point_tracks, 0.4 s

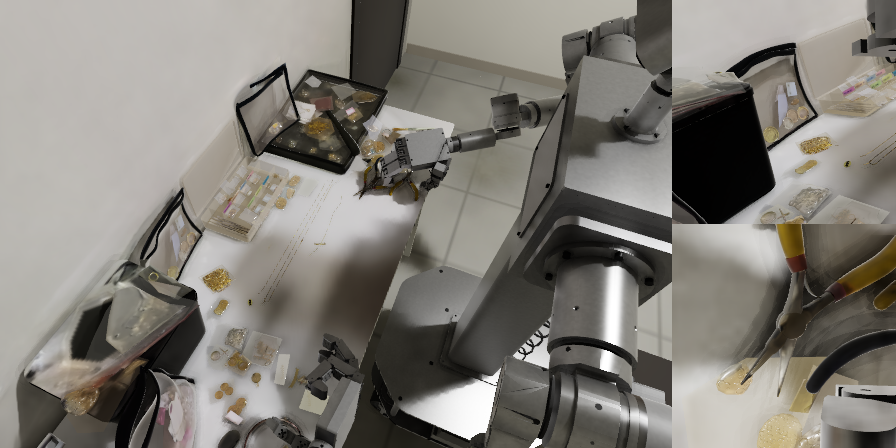R 206 -125 1233, -5 56 83, 92 35 -17, 68, tips -59 -54 144, -78 -132 143, -54 -150 141, -6 -90 63. L -71 294 782, -86 -9 50, 39 -75 53, 129, tips -62 47 147, -94 191 126, -74 219 119, -11 105 32. Camera 954, 0 -59 -81
0: (417.4, 150.1, 1.134)
1: (393.9, 174.8, 1.241)
2: (423.4, 184.9, 1.226)
3: (-0.059, -0.054, 0.144)
4: (-0.078, -0.132, 0.143)
5: (-0.054, -0.150, 0.141)
6: (-0.006, -0.090, 0.063)
10: (355.1, 407.8, 0.722)
11: (313.6, 349.8, 0.822)
12: (277.1, 428.9, 0.743)
13: (-0.062, 0.047, 0.147)
14: (-0.094, 0.191, 0.126)
15: (-0.074, 0.219, 0.119)
16: (-0.011, 0.105, 0.032)

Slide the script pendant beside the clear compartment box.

0: (418.6, 144.0, 1.119)
1: (391.0, 168.0, 1.228)
2: (428.6, 181.0, 1.208)
3: (-0.059, -0.045, 0.148)
4: (-0.086, -0.145, 0.146)
5: (-0.062, -0.164, 0.144)
6: (-0.006, -0.090, 0.064)
10: (356.3, 407.1, 0.723)
11: (314.6, 349.3, 0.822)
12: (278.2, 428.3, 0.743)
14: (-0.095, 0.192, 0.126)
